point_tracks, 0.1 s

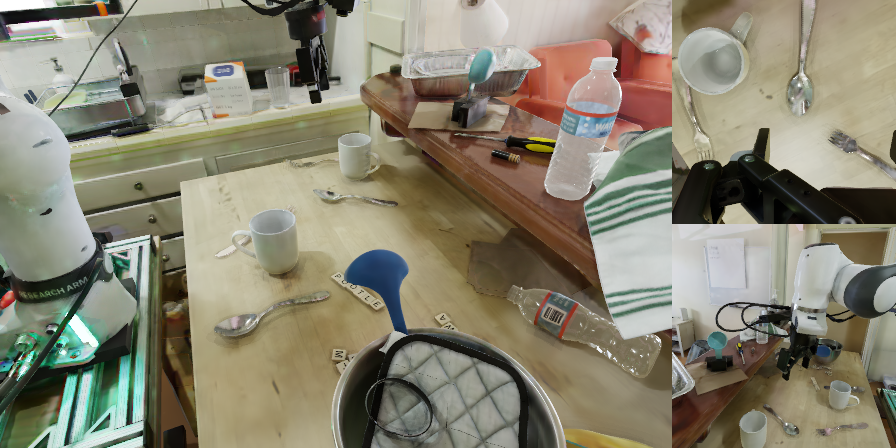R -30 -258 817, 18 83 52, -14 55 -82, 88. Camera 496, -5 -82 -57
0: (308.3, 32.8, 0.755)
1: (325.5, 89.4, 0.862)
2: (316.2, 105.0, 0.773)

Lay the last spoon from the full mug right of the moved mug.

done
